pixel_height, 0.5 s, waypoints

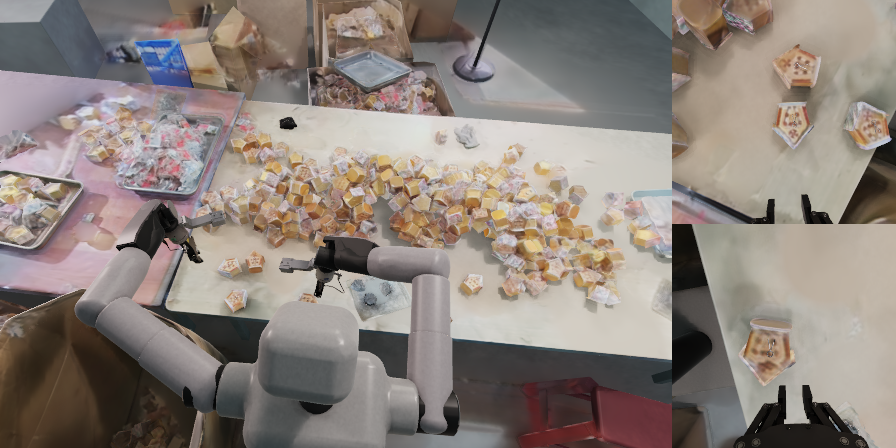R -31 1194 518, -10 99 3, 27 0 96, 17. L -453 1131 618, 11 99 4, 39 -1 -92, 29. Camera 1276, 2 83 56, 100 -2 0

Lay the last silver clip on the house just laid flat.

R370275054500460490501 L198256146500500500501
